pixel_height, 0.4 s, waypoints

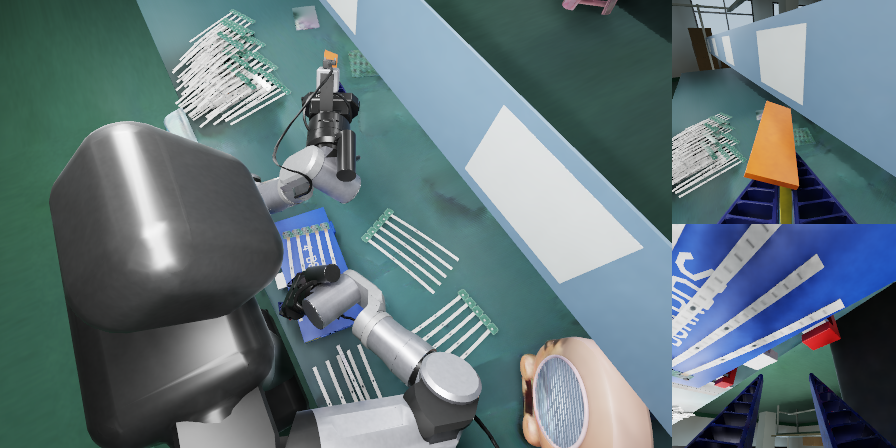R -136 889 204, -43 88 20, -38 3 -93, 49. L -7 557 626, 4 5 100, 100 0 -4, 12. Camera 969, 0 91 42, 100 0 0

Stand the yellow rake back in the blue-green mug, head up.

R286295080500500500460 L328082408500500500488
